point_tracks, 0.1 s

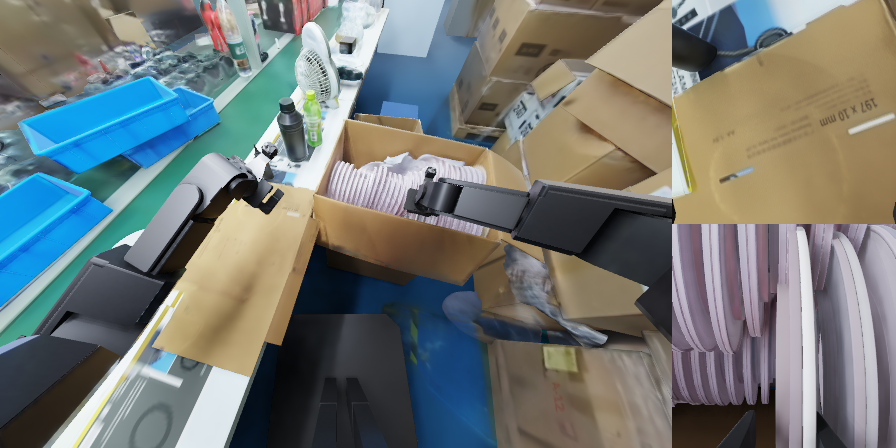R 268 -55 640, 10 11 99, 96 24 -13, 24. L -200 -95 507, 2 -5 100, 79 61 2, 99. Base. Camera 543, 0 -50 -87
0: (428.0, 199.5, 0.522)
1: (408.1, 206.3, 0.643)
2: (421.1, 209.3, 0.638)
10: (238.2, 181.2, 0.387)
11: (279.5, 202.4, 0.508)
12: (244.4, 175.2, 0.506)
base: (0.000, 0.000, 0.000)

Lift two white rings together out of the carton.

0: (428.1, 199.8, 0.522)
1: (412.0, 207.4, 0.642)
2: (417.9, 208.8, 0.639)
10: (238.3, 181.1, 0.387)
11: (279.6, 202.4, 0.509)
12: (244.5, 175.3, 0.506)
base: (0.000, 0.000, -0.001)
